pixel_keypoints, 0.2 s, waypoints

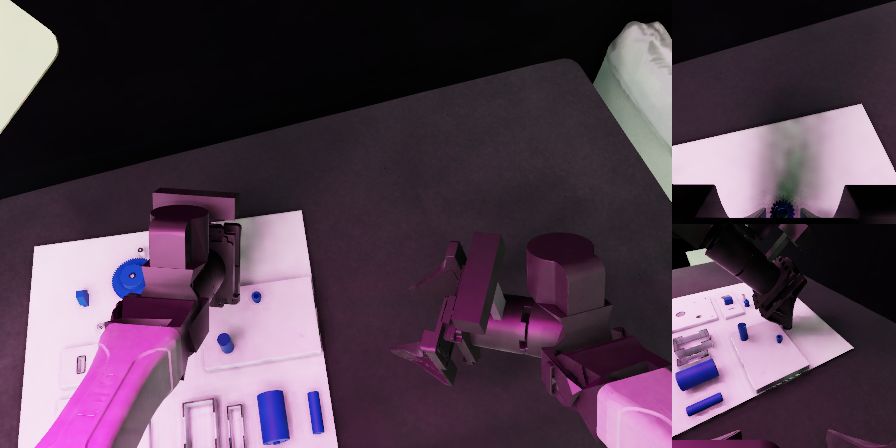R 87 114 687, -86 -8 50, 33 -84 44, 73. L -157 70 795, 5 -28 96, 100 7 -3, 30. Camera 769, 1 -46 -89

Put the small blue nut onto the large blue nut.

R677672500562704499585591501 L360632501401577501368573500
